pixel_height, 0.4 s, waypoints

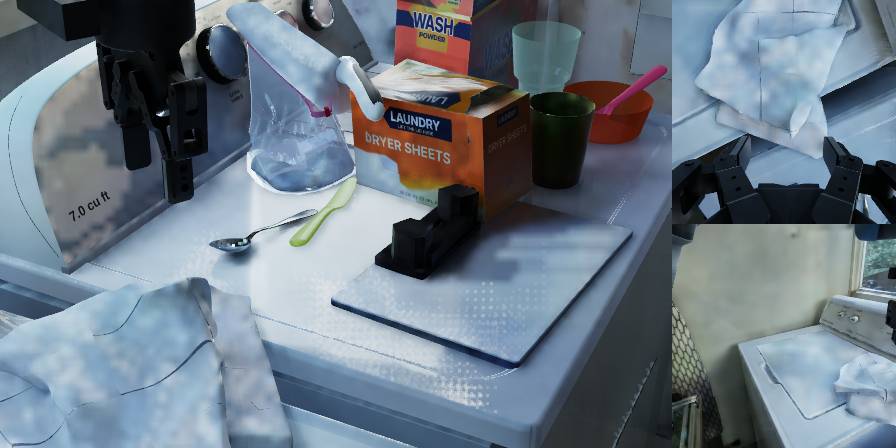R -140 360 754, 0 100 -1, -57 0 82, 64. Camera 567, 0 48 88, 100 0 0

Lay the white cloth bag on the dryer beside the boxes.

R157191186499512499509
